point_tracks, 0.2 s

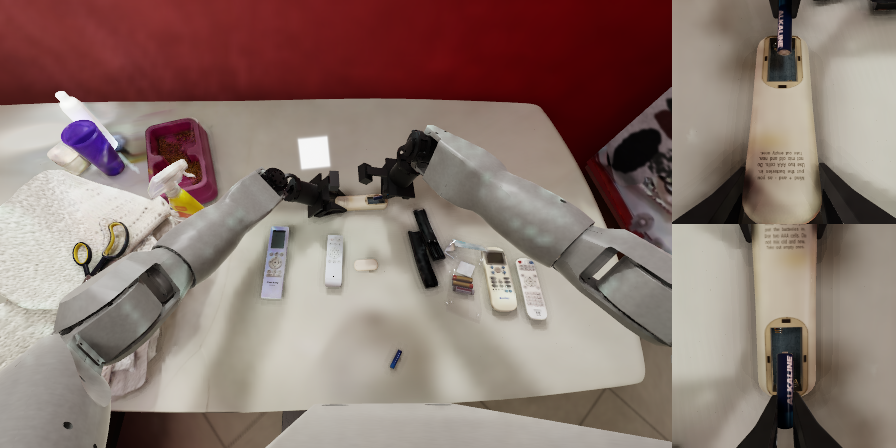R 132 -78 877, -26 39 88, -3 -92 39, 9. L 16 -58 913, 82 18 54, 5 92 -39, 44. Base. Head 0 65. Camera 810, 0 -43 -90
0: (406.1, 170.5, 0.771)
1: (386.3, 199.5, 0.871)
2: (385.3, 189.7, 0.883)
10: (303.5, 192.8, 0.849)
11: (342.4, 213.5, 0.901)
12: (341.1, 192.7, 0.926)
base: (0.000, 0.000, 0.000)
head: (0.000, 1.126)

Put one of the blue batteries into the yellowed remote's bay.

0: (405.8, 171.7, 0.774)
1: (386.0, 199.0, 0.876)
2: (385.3, 192.3, 0.884)
10: (303.5, 192.8, 0.849)
11: (341.9, 206.2, 0.909)
12: (341.5, 199.7, 0.917)
head: (0.000, 1.127)
